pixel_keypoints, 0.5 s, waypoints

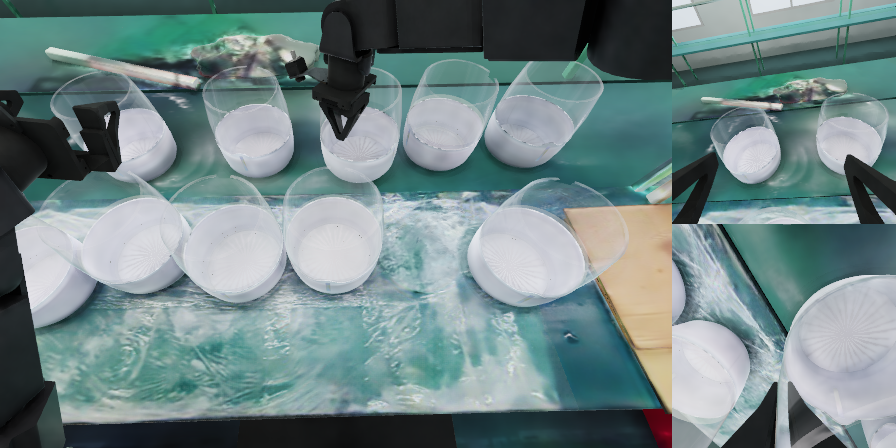R 10 -162 531, -5 64 77, 48 -66 58, 7. L -312 -135 341, -6 -73 68, 99 6 15, 99. Base. Camera 524, -1 -50 -87

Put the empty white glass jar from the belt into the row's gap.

R517123229505275286511268283 L153419500288334501168315500
